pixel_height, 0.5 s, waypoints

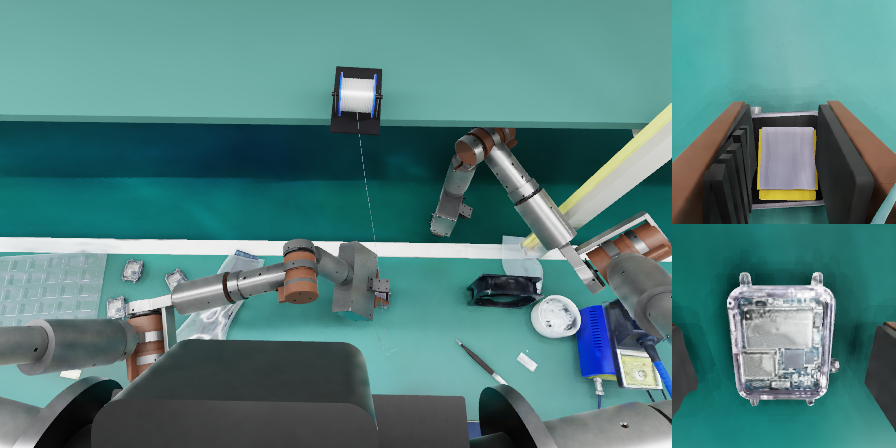R 259 931 425, 6 100 -2, -34 0 -94, 68. L 101 923 233, 59 81 -8, -11 -1 -99, 23. Camera 953, 0 92 40, 100 0 0

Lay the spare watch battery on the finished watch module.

R443219018500501499462 L382296030500500500539
